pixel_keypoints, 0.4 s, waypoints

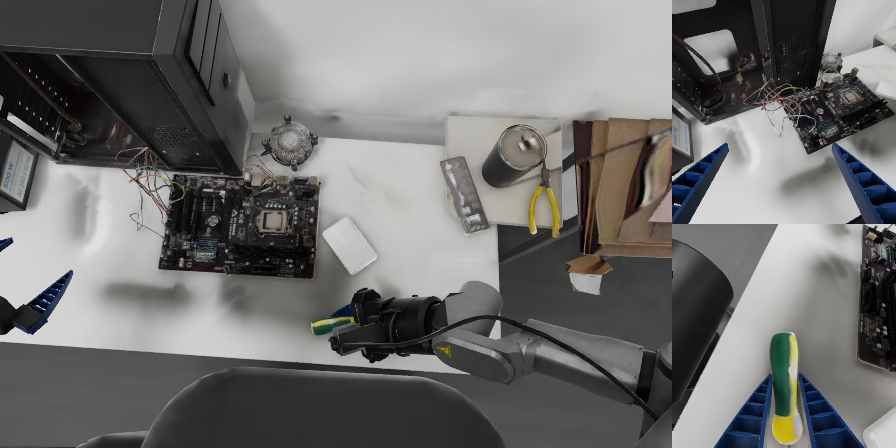R 6 186 848, -67 16 73, -23 -97 1, 25. L -434 55 649, 36 -56 75, 89 44 -10, 101. Camera 886, 0 -25 -97

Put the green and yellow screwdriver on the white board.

R550647485504654487501639487
